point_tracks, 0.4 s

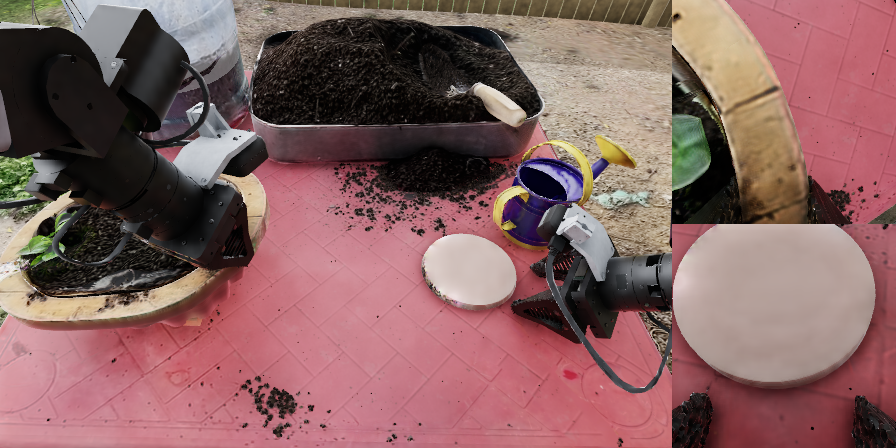R 243 80 542, -59 17 79, 58 -59 56, 70. L -105 27 443, 35 44 83, 85 23 -48, 30. Camera 470, -1 -69 -73
0: (642.7, 283.2, 0.448)
1: (519.4, 314.5, 0.517)
2: (543.5, 265.5, 0.568)
10: (148.4, 192.0, 0.343)
11: (251.3, 257.4, 0.430)
12: (214.9, 244.7, 0.455)

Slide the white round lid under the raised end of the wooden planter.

0: (642.7, 283.1, 0.448)
1: (519.4, 314.7, 0.517)
2: (543.5, 265.4, 0.568)
10: (147.3, 188.7, 0.339)
11: (249.1, 253.6, 0.429)
12: (215.4, 242.0, 0.451)
